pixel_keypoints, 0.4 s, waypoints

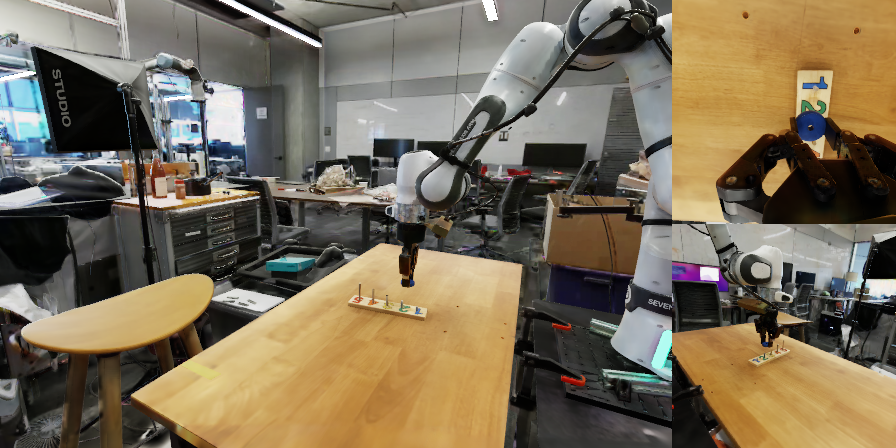R 197 155 941, -2 98 21, -40 19 -90, 38. Camera 441, 1 -98 -22

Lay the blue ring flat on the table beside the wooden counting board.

R580505667578558644577560683
